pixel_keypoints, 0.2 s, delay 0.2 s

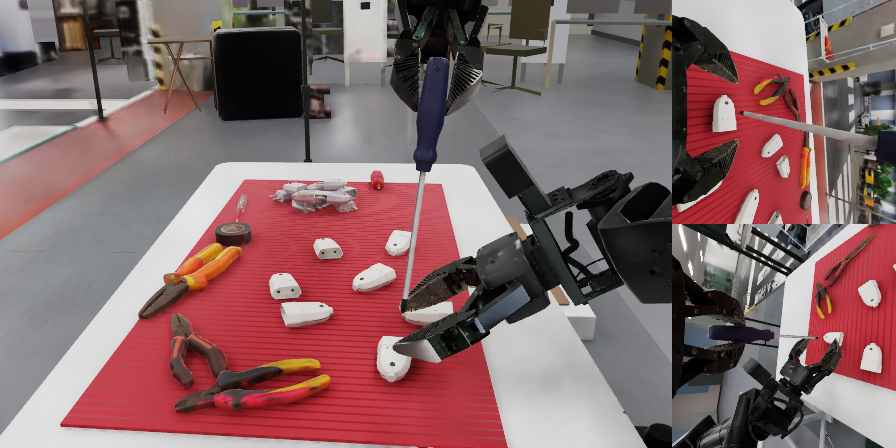R 93 -118 599, -15 86 -49, 99 13 -7, 26. L 58 116 660, -83 46 32, 17 -34 92, 86. Camera 395, 0 -93 -36

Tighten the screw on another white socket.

R606186494588312491608315494 L655589501558625501548701501
